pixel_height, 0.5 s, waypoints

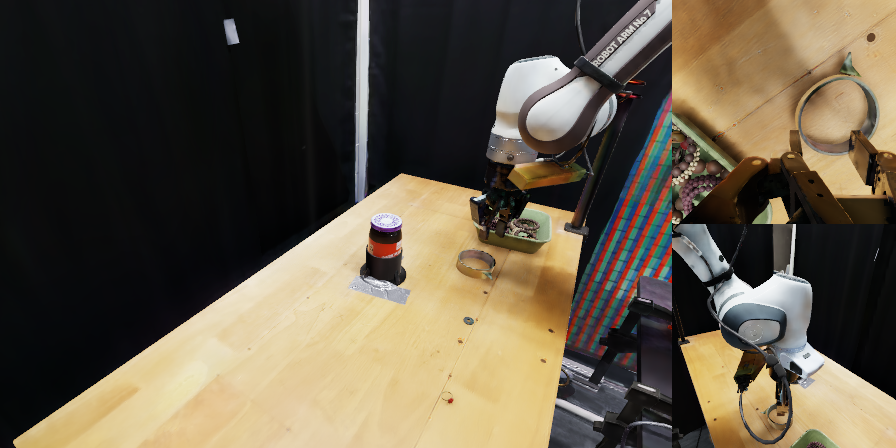R 340 394 645, 0 100 -2, -95 -1 -31, 41. Camera 484, 0 50 87, 100 1 0

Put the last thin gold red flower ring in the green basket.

R476294075503502500500
